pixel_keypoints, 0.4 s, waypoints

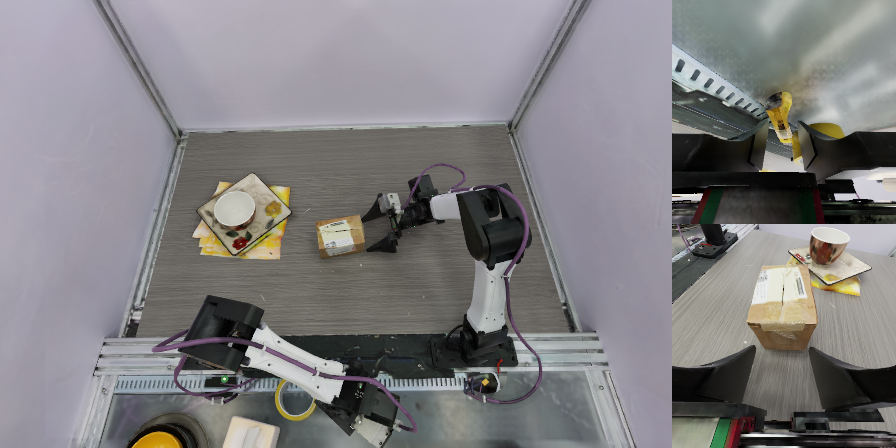R 88 27 1022, -96 26 13, -19 -89 42, 87. L -1 387 852, 2 51 86, -63 67 -38, 47. Camera 944, -3 -50 -86

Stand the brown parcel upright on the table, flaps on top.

R569496500532538502524487500 L500739498499755509504744487
